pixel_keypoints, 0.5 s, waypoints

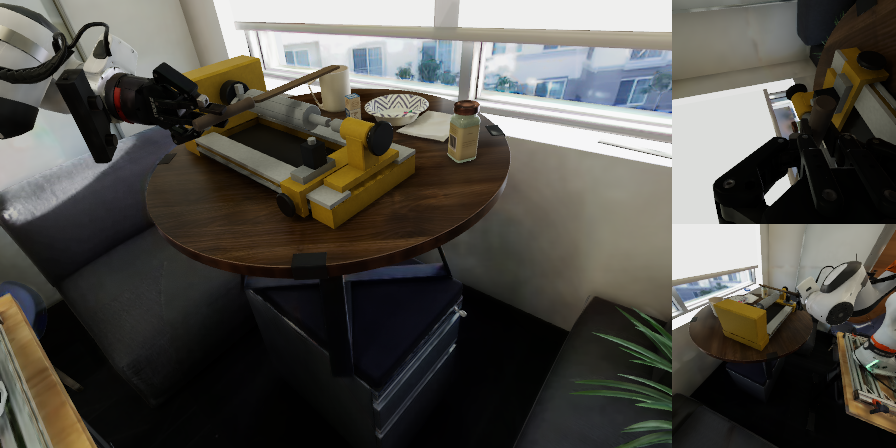R -186 -170 587, 97 21 -10, -7 66 75, 20. Camera 370, -11 -79 -60

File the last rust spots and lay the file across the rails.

R238344424310360436314377413
